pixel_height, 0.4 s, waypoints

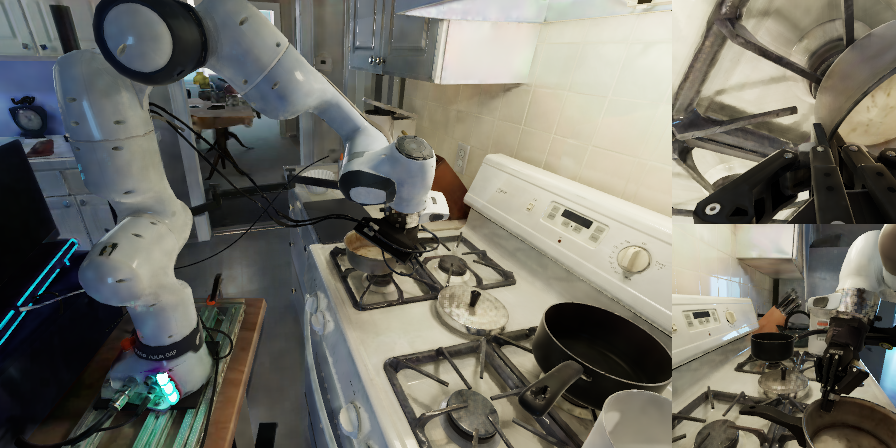R 165 463 702, 8 92 38, -75 -20 63, 6. Camera 532, 1 47 88, 100 -1 0

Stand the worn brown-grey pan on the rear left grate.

R399248094500501500495
